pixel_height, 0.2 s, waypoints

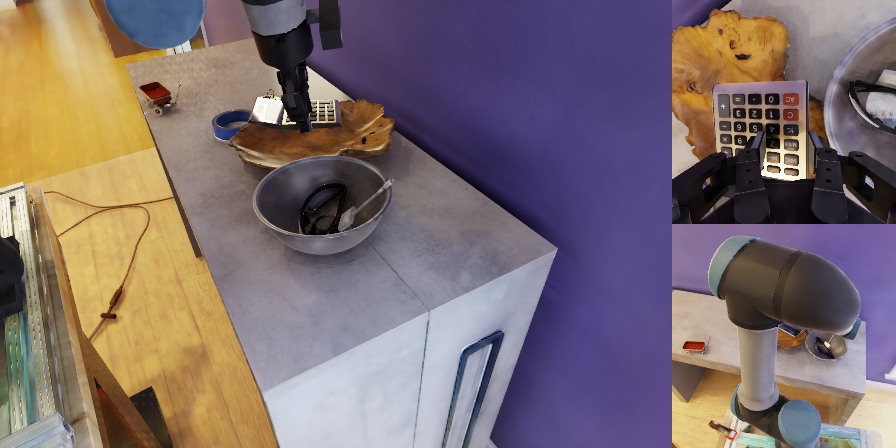R -67 302 634, 10 96 26, 2 26 -97, 37. Camera 440, -4 64 77, 100 6 0

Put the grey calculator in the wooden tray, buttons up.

R306102137497467495466
